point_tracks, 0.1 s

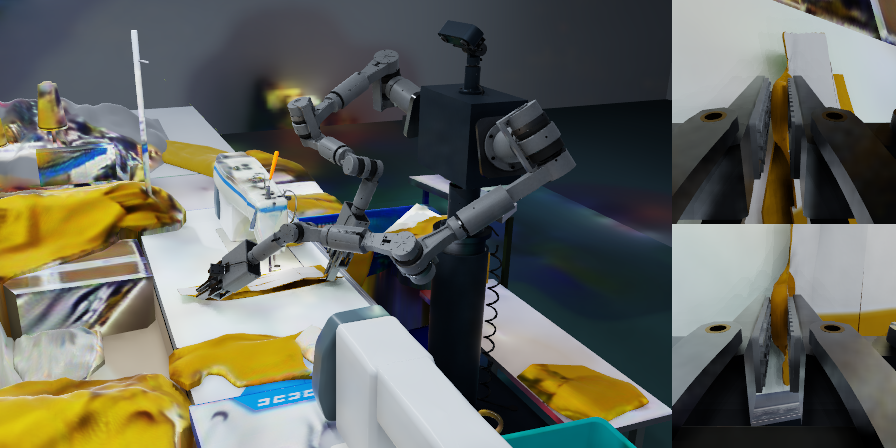R -14 132 1972, -35 83 44, -31 -55 78, 9. L -337 174 1872, -70 47 53, -12 -81 57, 9. Camera 838, 0 -94 -34
0: (346.7, 236.4, 1.919)
1: (332.5, 276.4, 1.961)
2: (329.2, 270.0, 1.983)
10: (233.0, 271.8, 1.808)
11: (203.1, 287.4, 1.880)
12: (203.3, 297.4, 1.864)

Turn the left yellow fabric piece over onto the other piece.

0: (346.7, 236.4, 1.919)
1: (332.3, 276.1, 1.962)
2: (329.4, 270.3, 1.982)
10: (232.7, 270.6, 1.808)
11: (202.8, 286.4, 1.880)
12: (202.9, 295.7, 1.864)
